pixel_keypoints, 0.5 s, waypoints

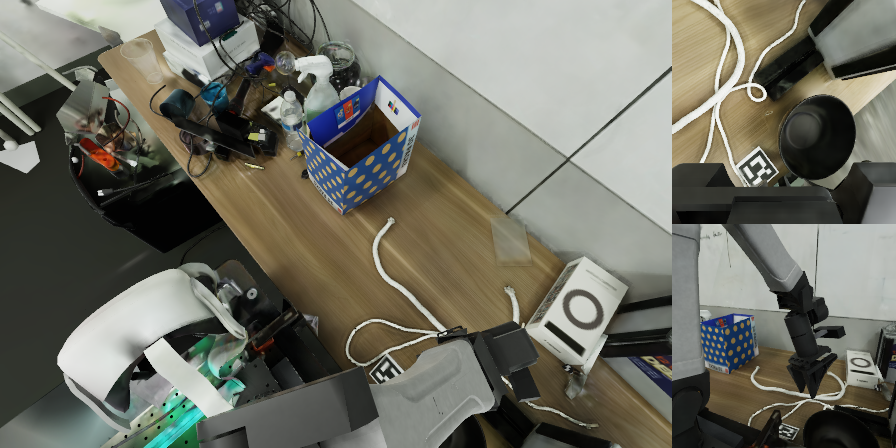R 166 301 558, 26 59 76, 9 77 -63, 44. Camera 784, 0 -41 -91

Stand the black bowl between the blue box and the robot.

R596730560596718550607779550
